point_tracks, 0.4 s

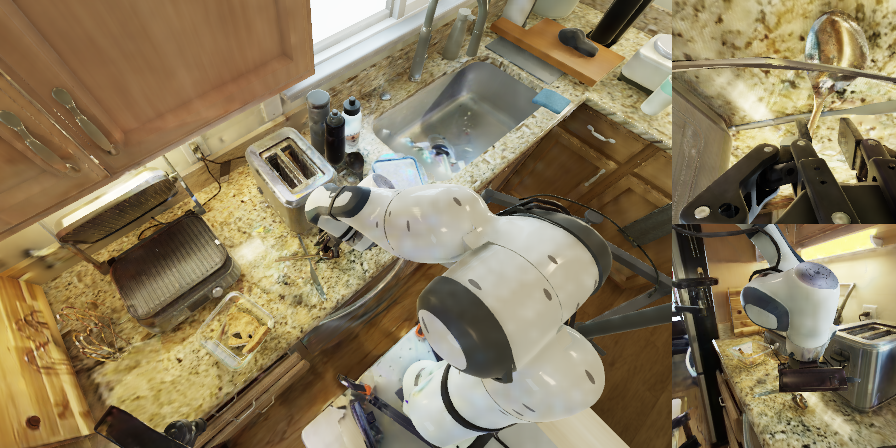R -53 75 959, -48 48 73, 18 87 -46, 28. Camera 938, 0 -46 -89
0: (337.9, 230.0, 0.872)
1: (317.7, 241.3, 0.970)
2: (320.1, 255.3, 0.949)

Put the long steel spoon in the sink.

0: (335.6, 233.9, 0.880)
1: (315.4, 244.1, 0.978)
2: (317.5, 258.1, 0.957)
